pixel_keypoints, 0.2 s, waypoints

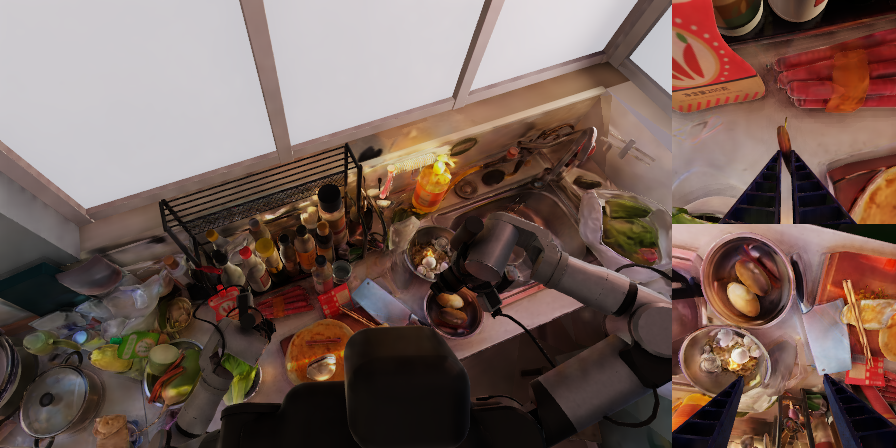R 285 156 943, 1 46 89, -84 49 -24, 69. L -235 317 1115, -5 13 99, 98 -19 7, 10. Camera 1202, -2 -46 -89

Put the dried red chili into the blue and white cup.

R624566500624576501596605499 L427651499440643498433643501
